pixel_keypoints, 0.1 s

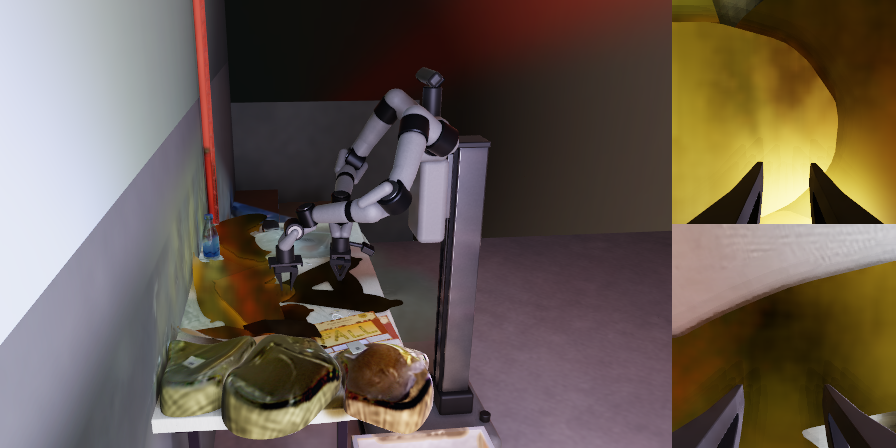R 13 163 1927, -1 93 36, 1 36 -93, 43. L -154 194 1836, 1 94 34, 98 -6 16, 25. Camera 840, 0 -94 -34

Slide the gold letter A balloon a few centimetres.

R504525499505569501505584496 L449541501460592501443595500
